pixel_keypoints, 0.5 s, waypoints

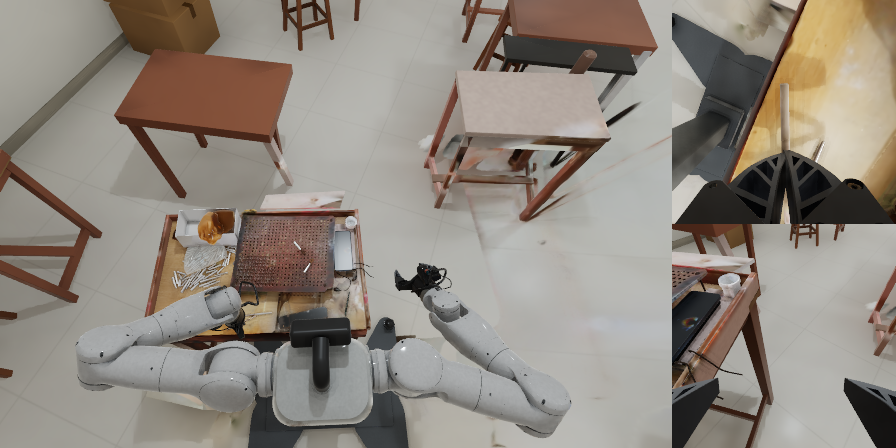R 263 167 1261, -25 -40 88, 96 -24 17, 89. L -344 355 1267, -2 46 89, -45 -80 40, 4. Camera 1334, 1 -47 -88

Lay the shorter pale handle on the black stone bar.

L440625504445635502446641505
